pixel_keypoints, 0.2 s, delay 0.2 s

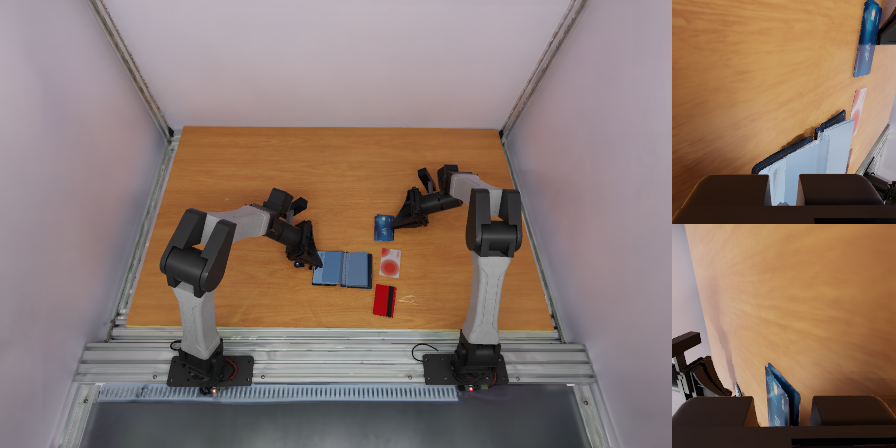R 173 6 1076, -86 23 45, 50 47 72, 8. L -47 111 1009, 74 40 54, 67 -34 -66, 0. Camera 947, 1 -50 -86

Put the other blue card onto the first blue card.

R604485490561495487565504493 L447540510481564518476566516
